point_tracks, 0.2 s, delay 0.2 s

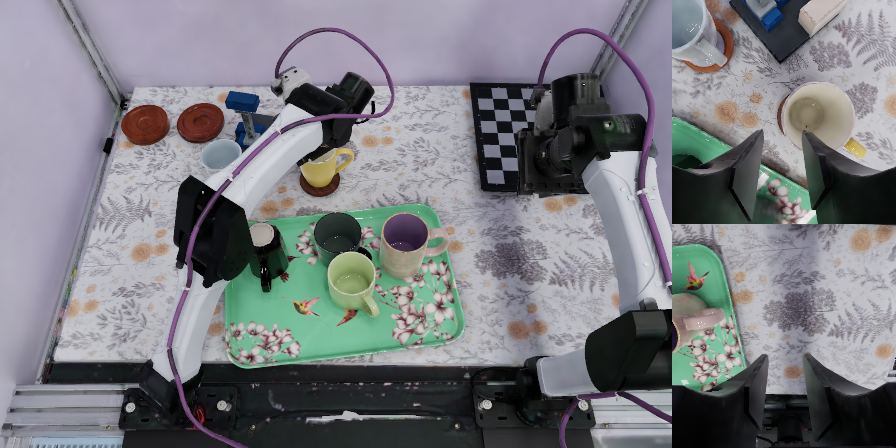R 322 -58 852, 2 3 100, 100 -1 -2, 33. L -64 -152 1008, -41 -16 90, 80 -53 28, 33. Camera 948, -3 -51 -86
0: (561.7, 180.5, 0.732)
1: (514.9, 189.0, 0.852)
2: (547.1, 188.5, 0.851)
10: (327.6, 147.9, 0.901)
11: (314.3, 139.4, 1.016)
12: (291.8, 152.7, 1.001)

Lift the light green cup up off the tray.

0: (542.6, 186.5, 0.735)
1: (497.9, 193.6, 0.855)
2: (530.6, 193.1, 0.854)
10: (323.3, 147.7, 0.889)
11: (316.4, 136.2, 1.005)
12: (289.7, 152.6, 0.993)
